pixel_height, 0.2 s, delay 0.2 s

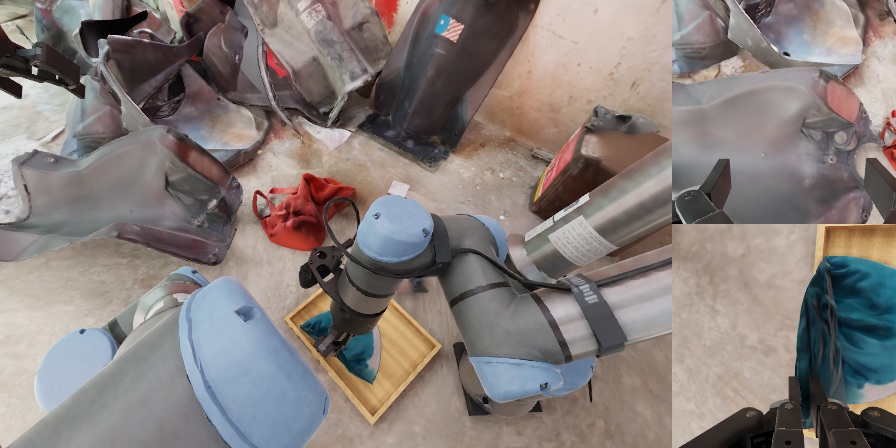R 14 604 148, -20 96 -20, 67 28 69, 9. L -427 330 455, -2 89 46, 100 0 3, 87. Camera 755, 2 83 55, 100 -2 0

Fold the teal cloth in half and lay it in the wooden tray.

R348337145494500507491
